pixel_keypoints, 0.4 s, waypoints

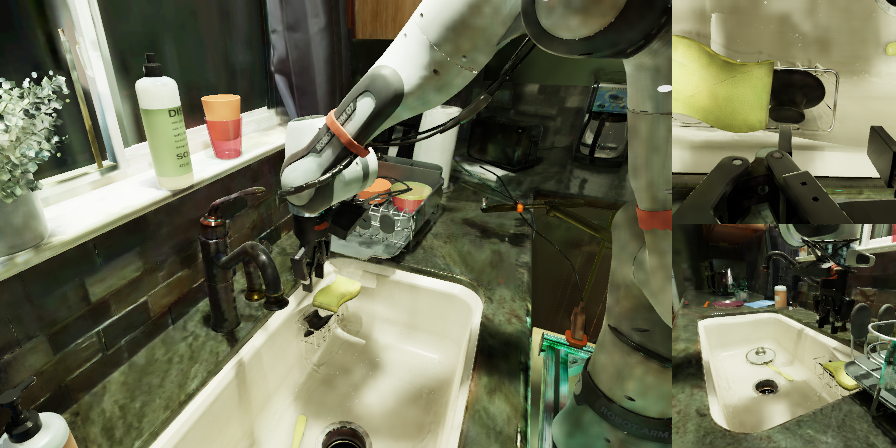R -48 122 837, 1 90 43, -40 40 -82, 53. Camera 521, 0 -90 -45

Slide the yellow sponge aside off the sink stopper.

R478535508487595505472620514
